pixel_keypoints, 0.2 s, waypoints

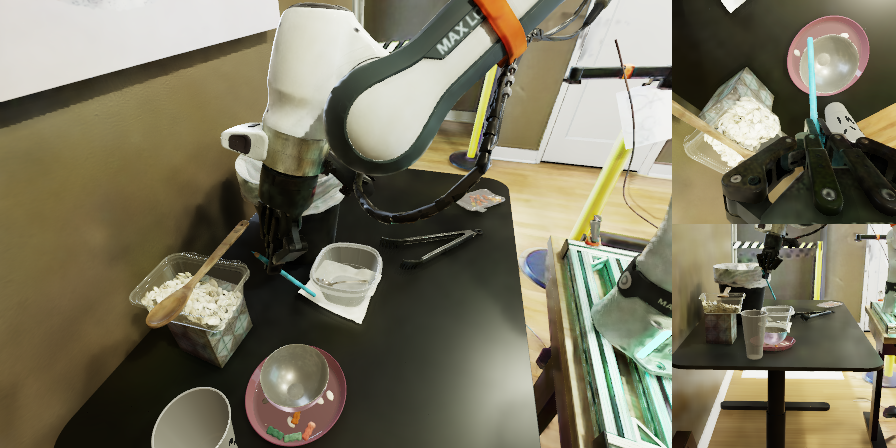R -97 63 523, -24 84 49, 48 54 -69, 7. Camera 642, -4 -80 -60

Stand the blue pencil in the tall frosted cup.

R429458412408561408412575414
